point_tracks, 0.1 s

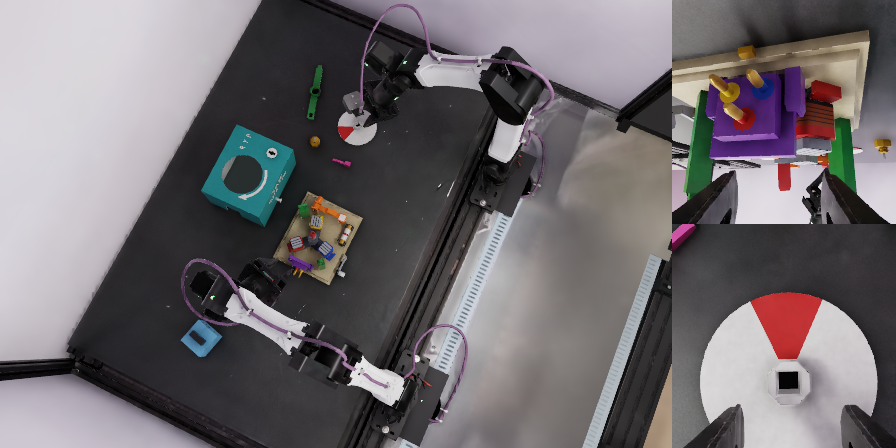R 74 -279 1414, -47 38 80, -40 -90 19, 40. L -131 105 1282, 47 -36 80, -74 -65 14, 35. Camera 1369, 0 -22 -98
0: (389.5, 89.8, 1.318)
1: (369.1, 126.5, 1.408)
2: (359.6, 106.5, 1.419)
10: (250.1, 292.1, 1.185)
11: (271.9, 260.7, 1.286)
12: (289.1, 276.3, 1.278)

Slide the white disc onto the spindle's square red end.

0: (388.0, 93.8, 1.331)
1: (367.4, 129.6, 1.421)
2: (358.5, 109.9, 1.433)
10: (250.1, 292.1, 1.185)
11: (272.0, 260.7, 1.286)
12: (289.1, 276.3, 1.278)
